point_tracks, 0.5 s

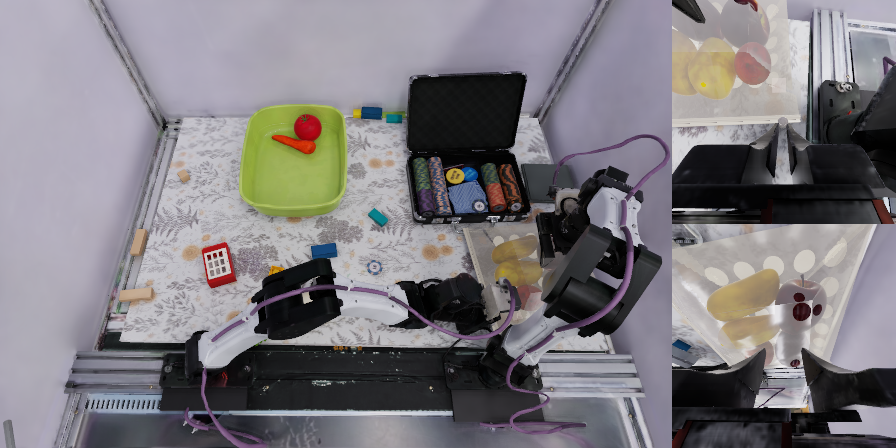R 498 81 939, 4 38 92, 100 -1 -4, 59. L 337 215 918, 89 20 41, 7 82 -56, 15. Camera 950, -2 -51 -86
0: (583.2, 241.5, 0.828)
1: (538.4, 260.0, 0.940)
2: (574.2, 259.8, 0.937)
10: (446.0, 315.2, 0.869)
11: (490.6, 328.9, 0.908)
12: (486.2, 313.9, 0.928)

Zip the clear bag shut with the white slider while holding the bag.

0: (577.7, 240.8, 0.850)
1: (532.8, 256.1, 0.963)
2: (567.4, 256.6, 0.962)
10: (444.4, 319.4, 0.862)
11: (488.2, 331.5, 0.905)
12: (485.9, 322.8, 0.916)
